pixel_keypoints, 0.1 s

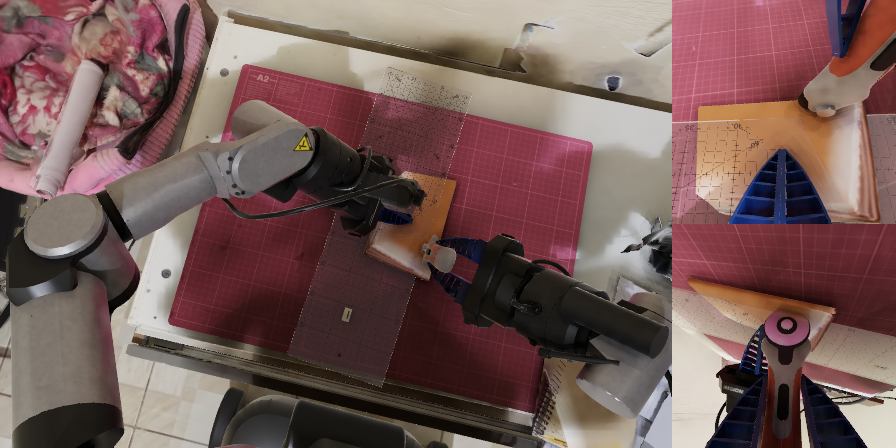R 145 45 805, -56 -30 77, -35 93 11, 28. L 106 -10 890, 68 37 64, -33 93 -19, 0. Camera 891, 1 -21 -98

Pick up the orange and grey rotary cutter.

R673579504610523506604542503 L517444500
